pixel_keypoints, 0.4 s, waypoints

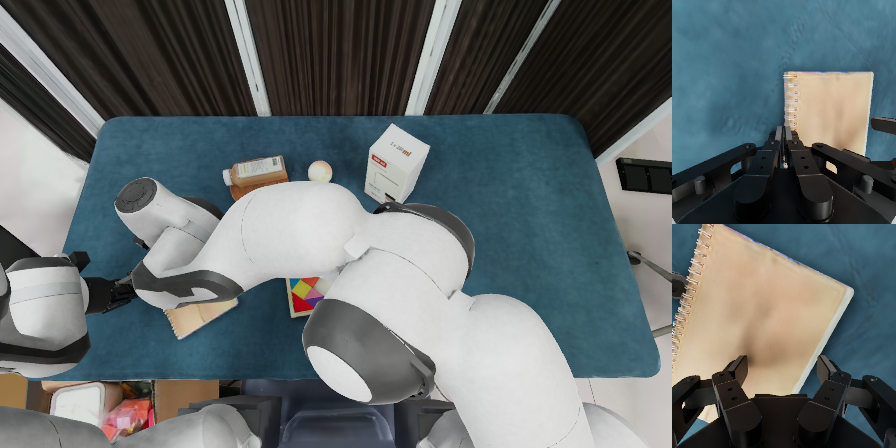R -321 104 858, -2 46 89, 51 -76 40, 70. L -445 153 839, 39 7 92, 72 -64 -26, 2. Camera 856, 0 -40 -92

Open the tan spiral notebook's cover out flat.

R349535515354585516378544512 L267609530318602528314607525
